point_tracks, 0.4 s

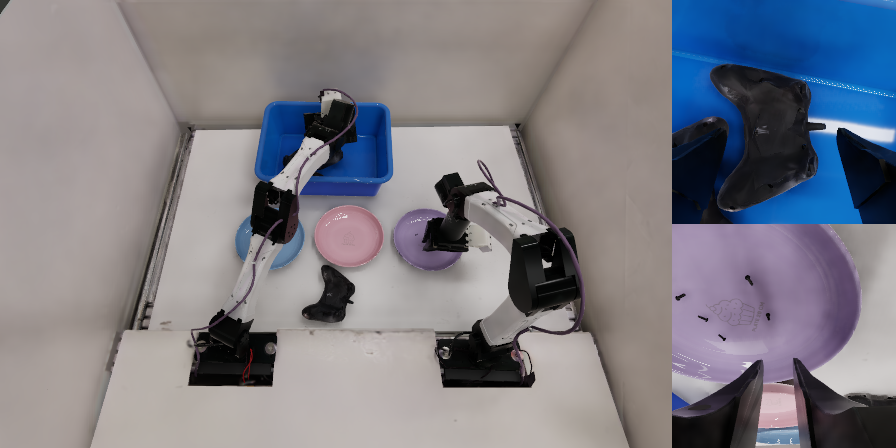R 254 57 1006, 0 49 87, -10 87 -49, 23. L -21 -278 1156, -13 -45 88, 99 -15 7, 94. Camera 967, -1 -49 -87
0: (440.3, 223.1, 0.901)
1: (429.2, 238.0, 1.016)
2: (429.6, 252.2, 0.995)
10: (334.0, 145.1, 1.050)
11: (347.0, 132.6, 1.160)
12: (311.1, 137.3, 1.152)

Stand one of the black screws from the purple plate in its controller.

0: (444.2, 225.1, 0.919)
1: (431.1, 239.4, 1.034)
2: (431.2, 253.3, 1.013)
10: (333.5, 146.1, 1.049)
11: (346.7, 134.3, 1.161)
12: (310.6, 138.4, 1.151)
